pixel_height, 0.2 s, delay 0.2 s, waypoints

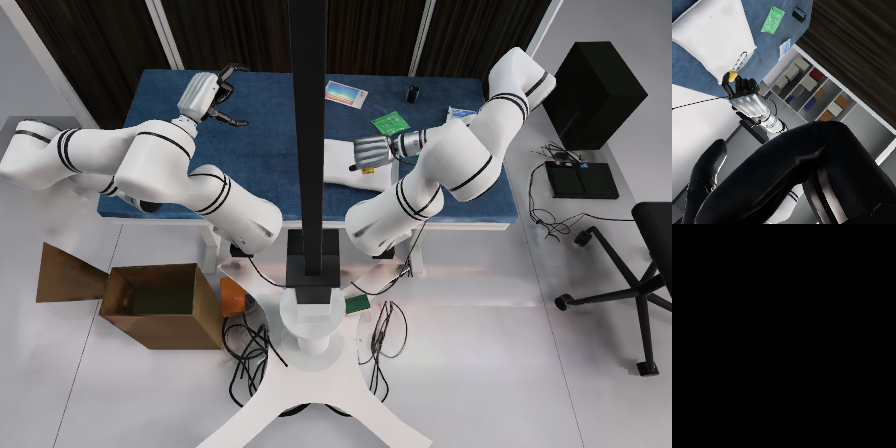R 122 880 721, 1 99 17, -98 4 -18, 35, tips -16 94 119, -31 124 141, -33 83 89, -45 83 72, -61 80 64. L -182 645 719, 90 33 27, 7 -74 67, 103, tips 5 68 142, 14 159 143, 23 84 90, 37 81 76, 53 79 68. Camera 955, 3 86 51, 100 -4 0

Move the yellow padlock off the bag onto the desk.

R366162086501502501485i500500500
